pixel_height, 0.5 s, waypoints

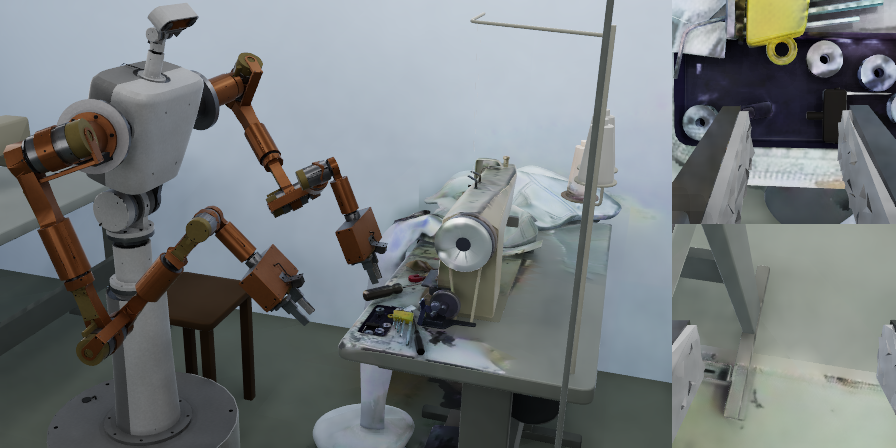R -64 733 1456, 68 72 -13, -18 -1 -98, 43. L 94 748 1686, 36 93 -12, -32 0 -95, 21. Camera 858, 0 34 94, 100 0 0

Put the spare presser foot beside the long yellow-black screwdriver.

R306314125500500500499 L380306022505489520494
